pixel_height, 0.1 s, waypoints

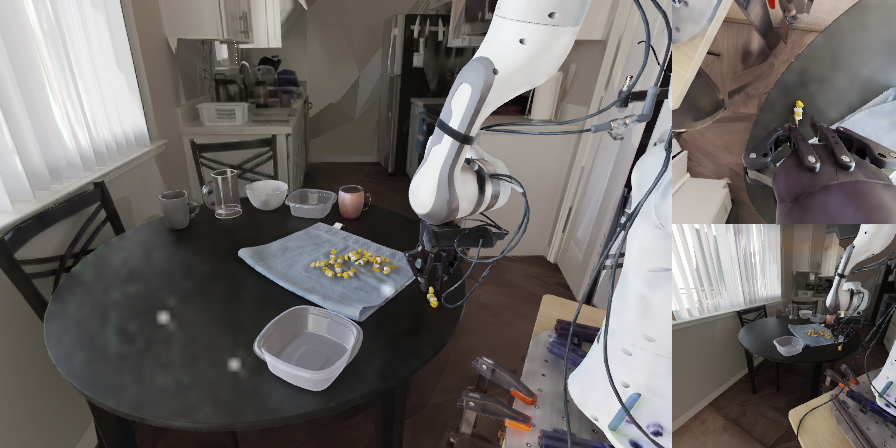R 217 466 702, 2 100 3, -99 2 -12, 31. Camera 509, 0 41 91, 100 0 0

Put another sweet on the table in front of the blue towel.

R420269079497514501504
